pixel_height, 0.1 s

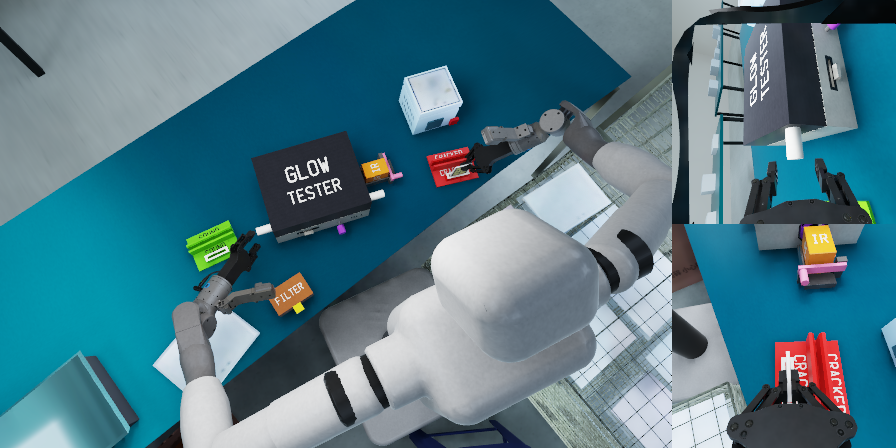R 370 1186 506, -75 64 -19, -25 -1 97, 4. L -203 1136 277, 42 38 83, 15 87 -47, 43. Camera 1263, 1 96 27, 100 -1 0

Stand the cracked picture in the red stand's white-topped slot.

R463168071500500500496 L253241127500500500499
